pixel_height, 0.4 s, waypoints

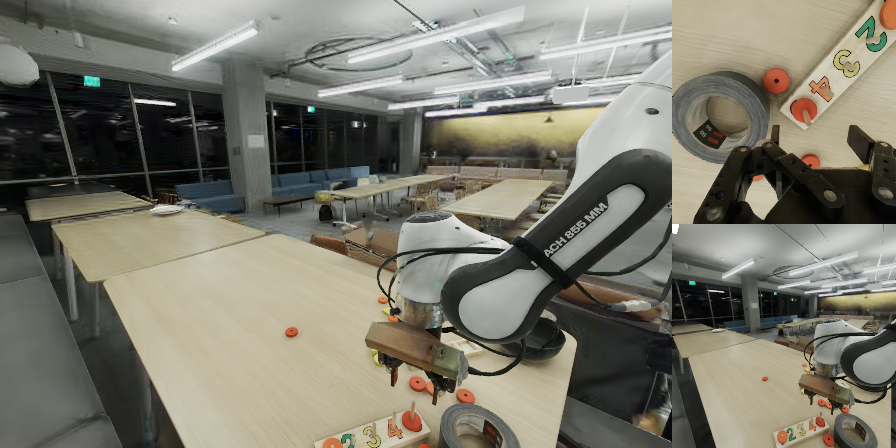R 144 448 430, 1 100 1, -86 0 52, 71. Camera 539, 0 27 96, 100 1 0

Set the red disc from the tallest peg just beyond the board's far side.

R412417026499501500482
